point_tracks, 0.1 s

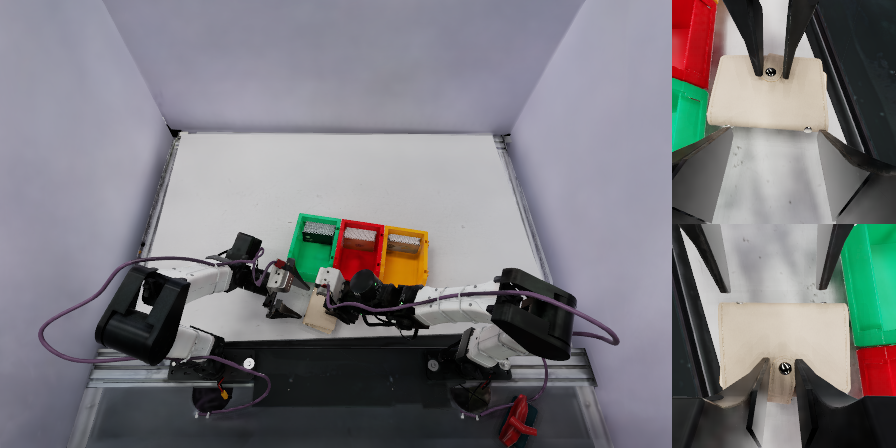R -16 206 926, -78 10 61, 28 -83 49, 19. L -86 192 927, 92 35 17, -21 83 -52, 69. Camera 957, 1 -52 -86
0: (370.1, 308.6, 0.852)
1: (327.4, 314.1, 0.916)
2: (331.9, 299.4, 0.935)
10: (255.5, 285.8, 0.906)
11: (296.9, 318.1, 0.903)
12: (306.2, 284.6, 0.950)

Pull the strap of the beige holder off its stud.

0: (364.0, 308.3, 0.856)
1: (322.4, 311.5, 0.922)
2: (325.6, 301.1, 0.936)
